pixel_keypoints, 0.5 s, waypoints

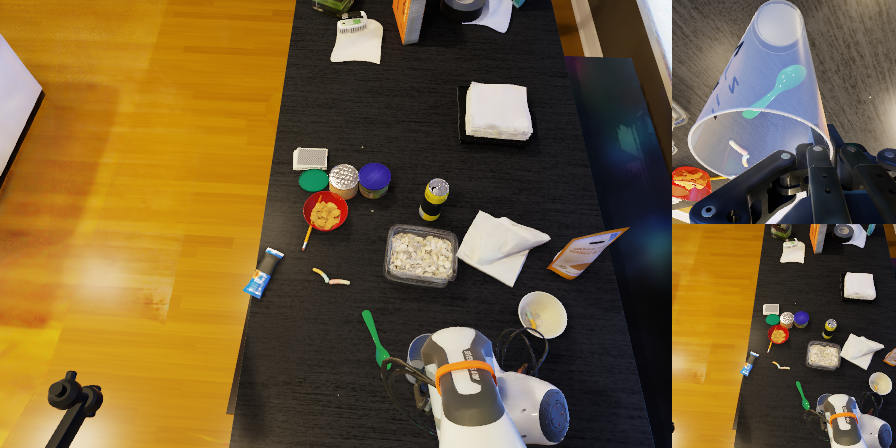R 169 307 923, -37 14 92, -56 76 -34, 6. Camera 1137, 0 -45 -89

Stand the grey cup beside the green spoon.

R618741519586716517582728520
